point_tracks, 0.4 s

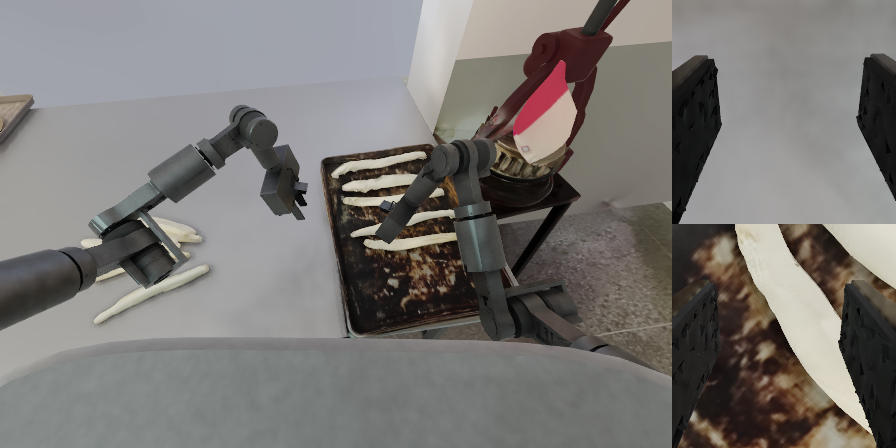R 142 19 805, -17 43 89, 59 -67 44, 37. L -103 -42 850, 28 55 78, -7 83 -56, 42. Base. Camera 808, -1 -59 -81
0: (403.7, 210.6, 0.699)
1: (381.8, 238.0, 0.793)
2: (392.5, 223.9, 0.818)
10: (283.7, 182.4, 0.756)
11: (299.4, 218.4, 0.833)
12: (302.3, 201.5, 0.867)
base: (0.000, 0.000, 0.000)

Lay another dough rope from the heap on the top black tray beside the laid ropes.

0: (403.8, 210.6, 0.699)
1: (381.9, 238.0, 0.793)
2: (392.5, 223.9, 0.818)
10: (283.6, 182.4, 0.756)
11: (299.4, 218.3, 0.833)
12: (302.3, 201.5, 0.867)
base: (-0.001, 0.019, 0.037)
